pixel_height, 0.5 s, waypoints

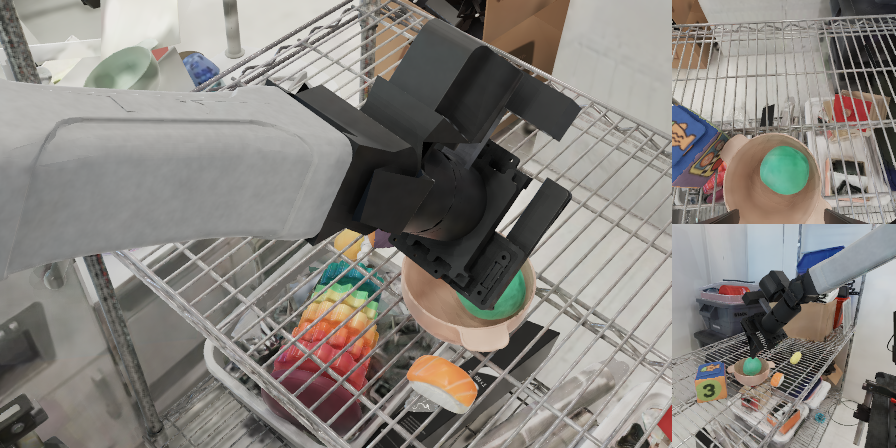R 100 489 394, 51 71 49, 69 1 -73, 73. Camera 605, 0 75 66, 100 0 0

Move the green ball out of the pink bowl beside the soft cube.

R486281052500500500500
